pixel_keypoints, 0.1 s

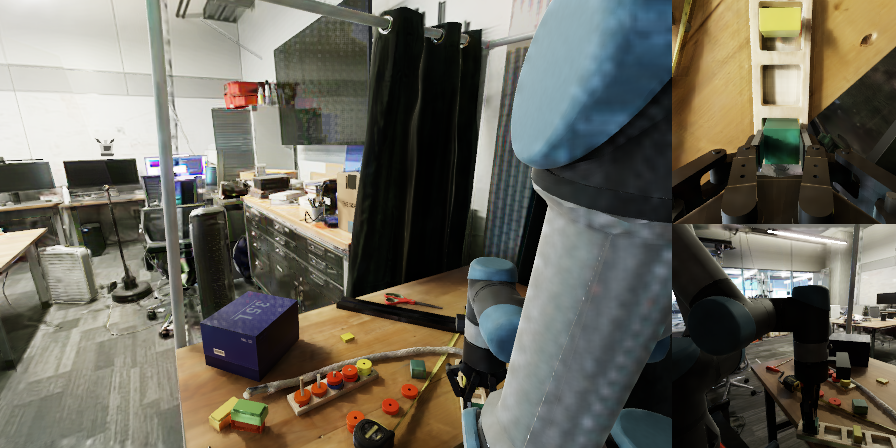R 280 359 641, 3 97 25, 97 4 -25, 29. Camera 552, -2 -97 -25

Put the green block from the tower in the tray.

R647687497625763500660772494
